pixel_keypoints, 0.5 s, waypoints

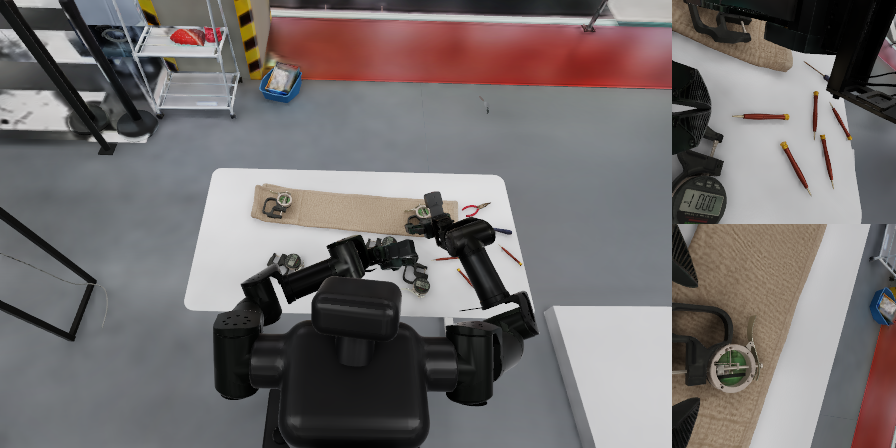R 310 -16 1444, -12 -19 97, 96 -29 6, 94. L 274 115 1370, 72 7 69, 15 96 -25, 0. Camera 1304, 1 -50 -86

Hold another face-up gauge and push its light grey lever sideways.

R602518457572517458603496461 L557549500579554500578545500
